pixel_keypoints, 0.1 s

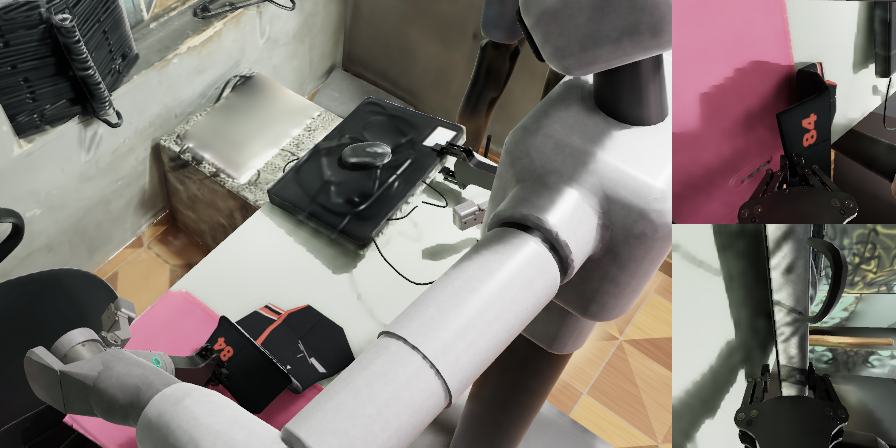R 202 -128 1307, -77 -37 52, -15 -70 -70, 45. L -172 221 970, 41 22 89, 61 -79 -9, 9. Camera 1002, 0 -62 -78

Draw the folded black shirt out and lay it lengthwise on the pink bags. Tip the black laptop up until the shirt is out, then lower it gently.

R657437502603428502601393507 L312737500369738499360753498
